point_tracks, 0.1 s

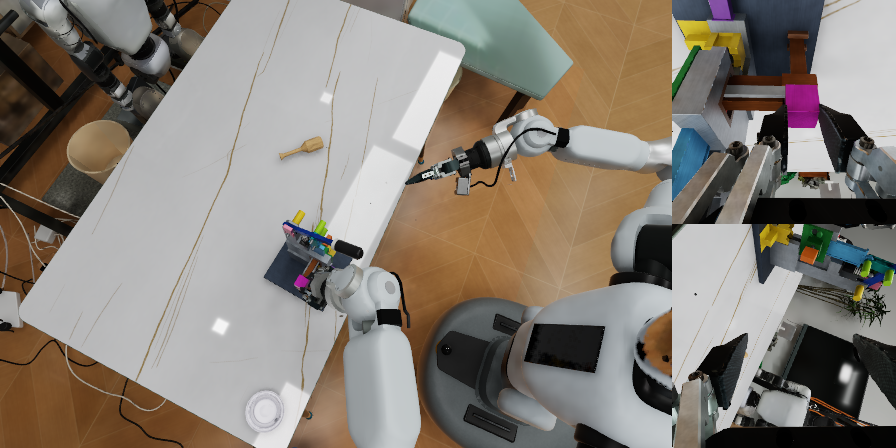R 176 -101 1027, -93 34 15, -13 7 -99, 85. L -71 138 977, -43 4 90, -49 83 -28, 27. Camera 1100, 0 -31 -95
0: (456.6, 164.8, 1.009)
1: (407.6, 182.9, 1.079)
2: (409.3, 181.9, 0.975)
10: (326.9, 288.6, 0.870)
11: (300.0, 292.7, 0.971)
12: (310.5, 274.9, 0.984)

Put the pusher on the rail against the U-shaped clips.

0: (456.5, 164.7, 1.009)
1: (407.6, 182.8, 1.079)
2: (409.2, 181.8, 0.975)
10: (327.0, 288.5, 0.870)
11: (298.4, 295.5, 0.969)
12: (312.2, 272.1, 0.986)
